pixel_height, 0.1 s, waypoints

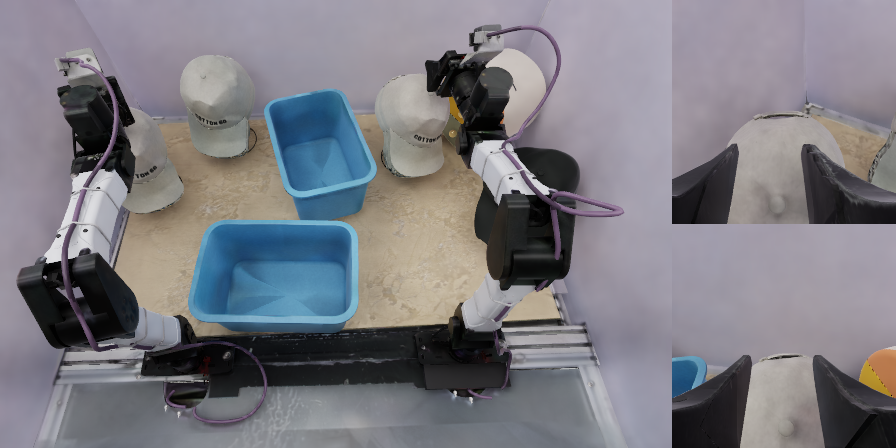R 221 536 715, -24 -15 96, 96 13 26, 46. L -497 543 603, -51 7 86, 86 11 50, 46. Camera 893, -1 87 50, 100 1 0

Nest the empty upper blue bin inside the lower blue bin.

R441062357501500500499 L096097370506501502501
